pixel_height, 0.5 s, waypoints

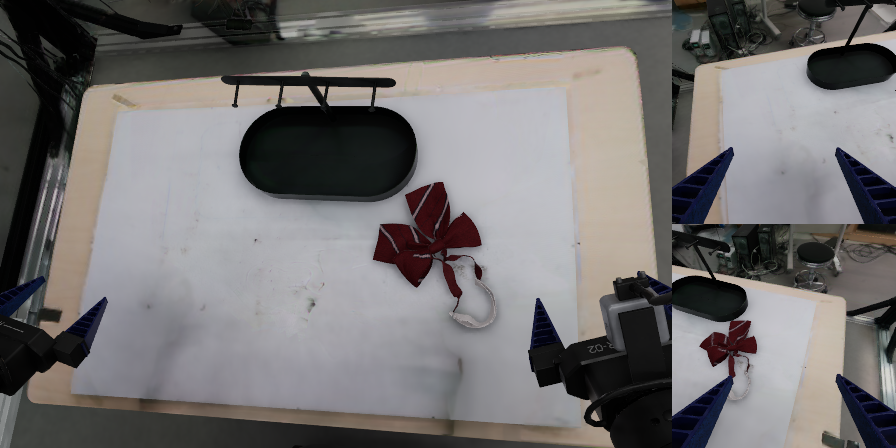R 127 643 97, -18 57 80, 97 -2 23, 103. L -514 657 123, 25 58 77, 95 0 -31, 103. Camera 859, -22 94 28, 97 22 0

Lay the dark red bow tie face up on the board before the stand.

R573292200470509507477
